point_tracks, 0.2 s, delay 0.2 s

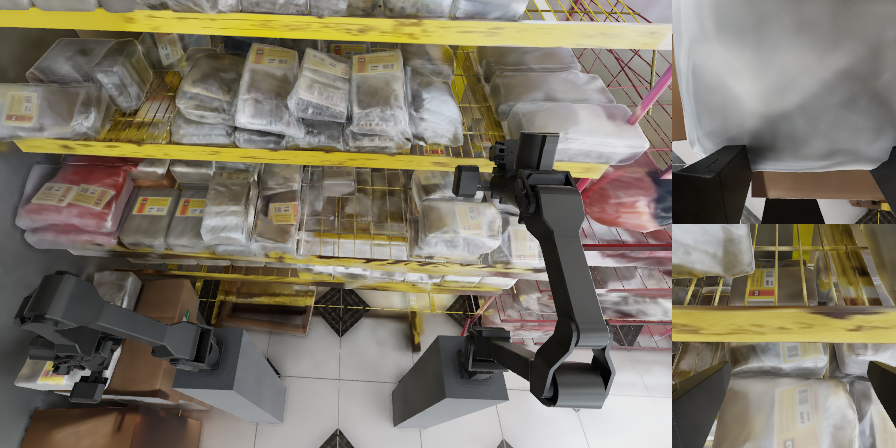R 330 -102 757, 3 -31 95, 100 4 -2, 86. L -602 373 920, -31 53 79, 2 -83 56, 57. Camera 867, 0 -56 -83
0: (513.7, 188.4, 0.643)
1: (464.1, 175.8, 0.758)
2: (513.6, 177.5, 0.756)
10: (95.5, 355.5, 0.825)
11: (111.9, 351.0, 0.942)
12: (100.5, 381.8, 0.899)

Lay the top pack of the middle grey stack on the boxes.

0: (513.7, 188.4, 0.643)
1: (464.1, 175.7, 0.758)
2: (513.7, 177.5, 0.756)
10: (112.3, 362.0, 0.886)
11: (120.7, 364.4, 0.990)
12: (115.9, 378.2, 0.969)
